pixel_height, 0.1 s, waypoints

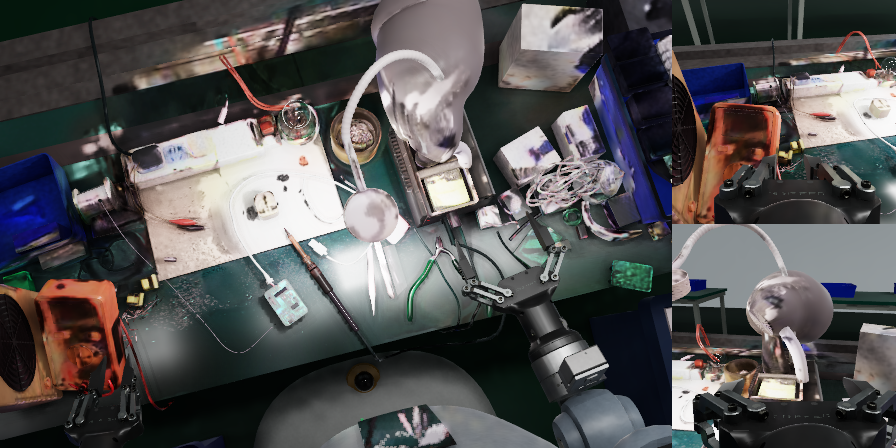R 211 946 182, -36 23 90, 93 -2 38, 103. L -296 968 -1, -9 62 78, 99 1 11, 31. Camera 1108, 0 98 19, 100 0 0

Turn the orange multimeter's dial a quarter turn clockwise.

L113370141500500499495
